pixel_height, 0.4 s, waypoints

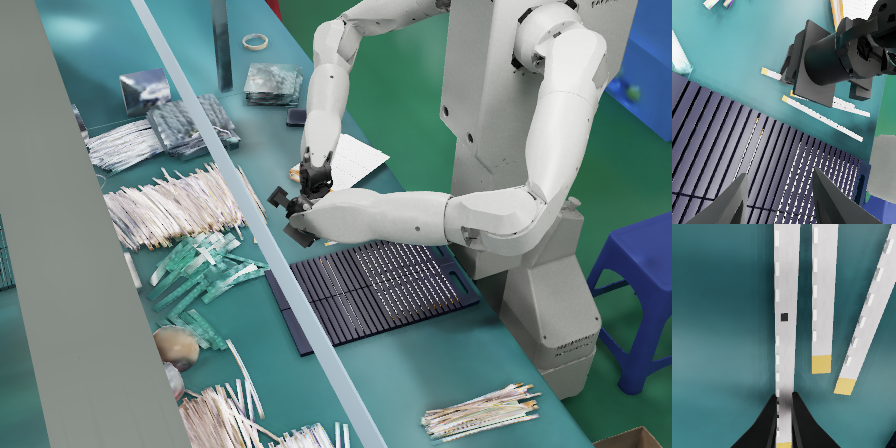R -52 1543 1615, 0 100 -1, 49 -1 -87, 9. L -60 1360 1452, 2 77 64, 62 -51 59, 40. Camera 1556, 0 68 73, 100 0 0

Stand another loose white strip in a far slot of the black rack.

R317227044492506503494 L311227193500500499501
